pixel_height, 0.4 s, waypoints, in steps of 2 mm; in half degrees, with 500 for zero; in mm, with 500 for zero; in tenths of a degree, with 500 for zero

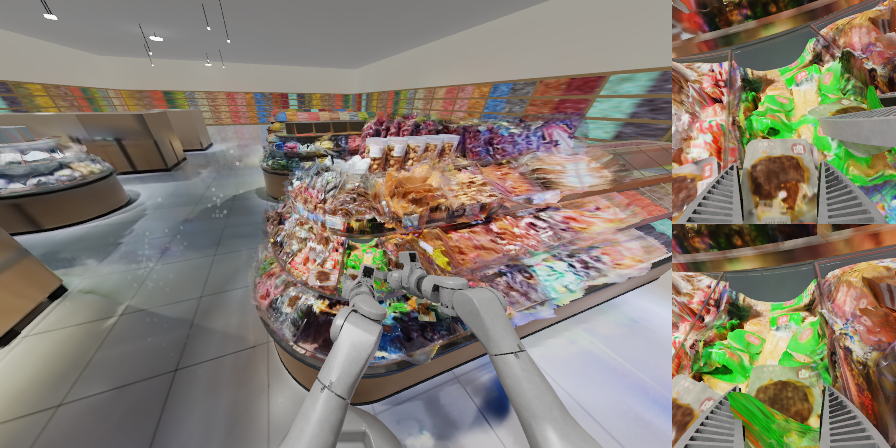R 191 592 554, -31 57 76, 95 17 26, 78. L 82 585 502, 4 56 83, 96 21 -19, 77. Base. Camera 1551, 0 55 84, 100 -1 0

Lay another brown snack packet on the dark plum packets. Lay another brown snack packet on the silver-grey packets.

R381270480500500500499 L356279483500500500501 B499500500
